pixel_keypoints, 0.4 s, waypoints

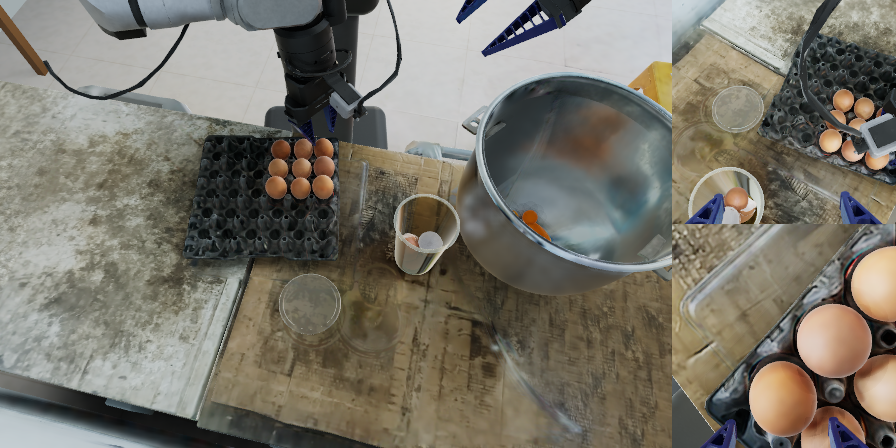R -26 -171 846, 18 61 77, -72 62 -32, 45. L 161 -222 509, -71 55 44, -38 -83 42, 58. Camera 783, 0 -46 -89

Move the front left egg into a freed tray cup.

R473305535499367532473396530 L737112500621179502658248498
